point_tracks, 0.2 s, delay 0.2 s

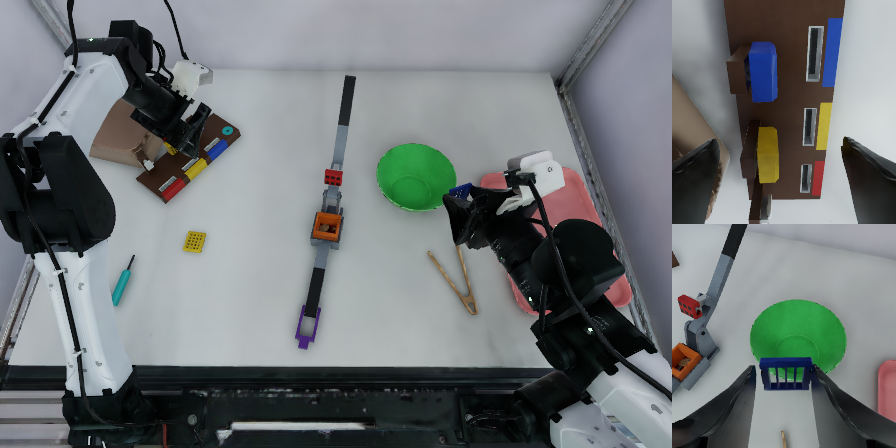R 189 -45 575, -34 -79 51, 94 -31 16, 35. L -321 -173 802, 20 15 97, 80 54 -25, 89. Camera 715, 2 -44 -90
0: (511.0, 261.8, 0.514)
1: (447.4, 199.2, 0.571)
2: (480.8, 188.1, 0.580)
10: (139.3, 114.8, 0.686)
11: (198.7, 152.6, 0.788)
12: (161.1, 126.9, 0.816)

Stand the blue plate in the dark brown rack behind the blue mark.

0: (510.9, 261.8, 0.514)
1: (451.5, 197.9, 0.572)
2: (476.8, 189.5, 0.579)
10: (142.1, 114.6, 0.688)
11: (201.5, 152.4, 0.790)
12: (164.5, 126.2, 0.819)
